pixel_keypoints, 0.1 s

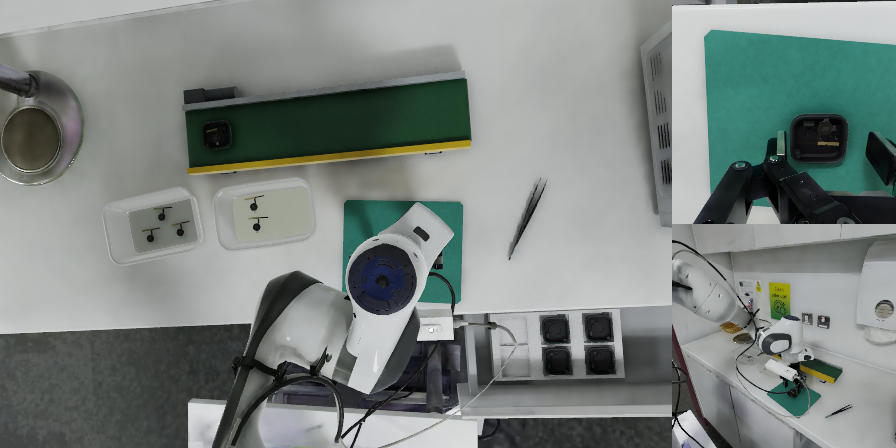R 102 55 873, 17 0 99, -98 6 17, 65. Camera 917, -17 1 -99

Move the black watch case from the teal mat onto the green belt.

R560552527589543524540546523
